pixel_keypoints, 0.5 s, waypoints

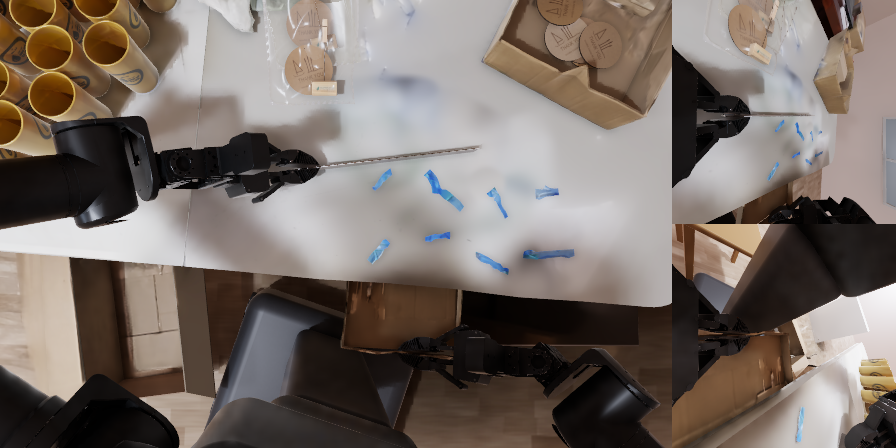R 126 227 886, -82 9 57, 10 -95 29, 3. L -45 -92 826, 76 -8 64, 12 99 -3, 3. Camera 851, 4 -3 -100

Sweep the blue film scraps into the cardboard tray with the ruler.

R637698500570700501571684499 L409418500473425501472409501
